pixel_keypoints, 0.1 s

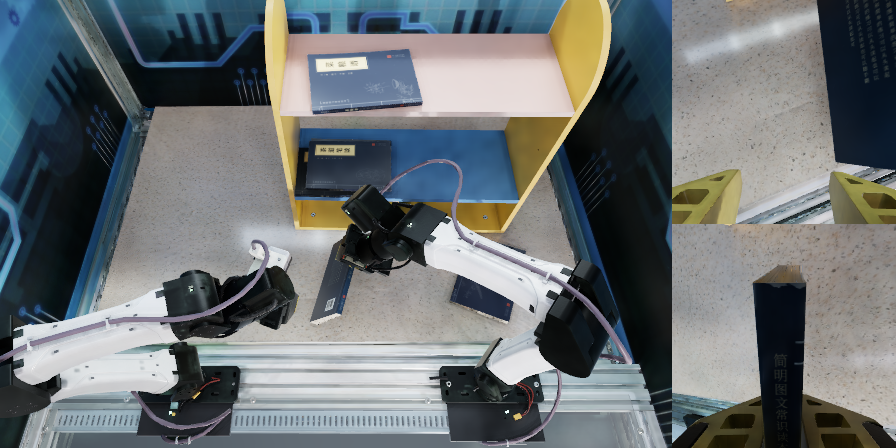R 25 72 877, -42 27 87, 86 42 29, 9. L -113 135 830, 27 0 96, 93 27 -26, 45. Camera 945, -1 -50 -86

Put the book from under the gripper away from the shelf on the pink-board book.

R542533502508553503516558500 L411623500455614501427599499
